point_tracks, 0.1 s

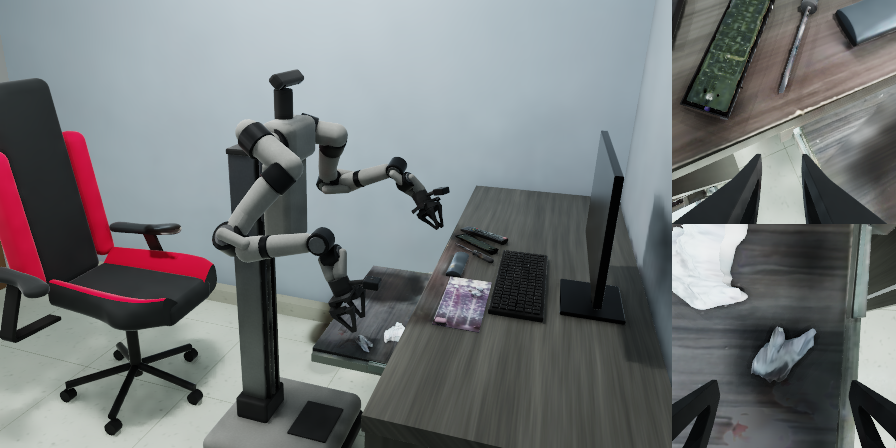R 58 264 1613, 41 90 18, -31 32 -90, 82. L 357 5 2063, 49 85 -20, -70 24 -67, 25. Base. Camera 877, 0 -94 -34
0: (339.1, 282.3, 1.591)
1: (362.1, 312.4, 1.658)
2: (351.8, 329.8, 1.567)
10: (420.7, 196.5, 2.087)
11: (434.7, 227.0, 2.048)
12: (442.1, 223.8, 2.078)
base: (0.000, 0.000, 0.000)

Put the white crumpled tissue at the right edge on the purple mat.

0: (337.2, 283.1, 1.593)
1: (360.4, 313.0, 1.661)
2: (349.6, 330.7, 1.568)
10: (420.7, 196.4, 2.087)
11: (434.5, 227.0, 2.048)
12: (442.2, 223.8, 2.079)
